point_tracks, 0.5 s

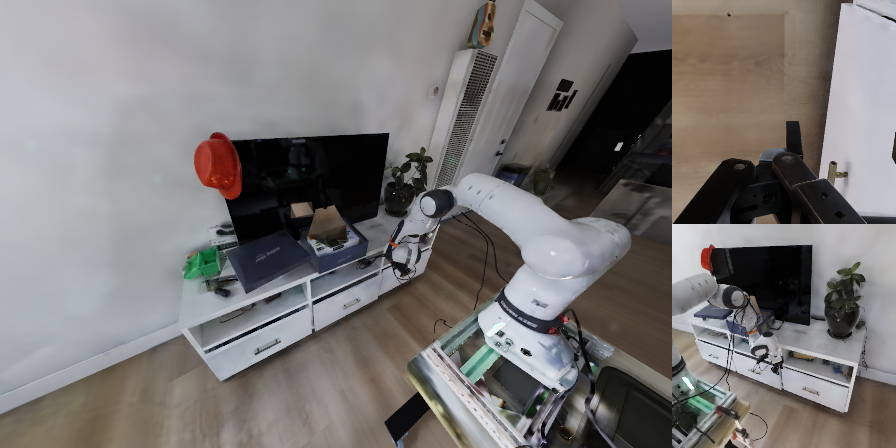R 409 315 1234, -1 76 65, -51 -57 65, 55. Camera 1242, 2 -84 -54
0: (402.8, 260.4, 1.156)
1: (402.5, 276.2, 1.210)
2: (394.2, 267.8, 1.258)

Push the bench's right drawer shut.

done
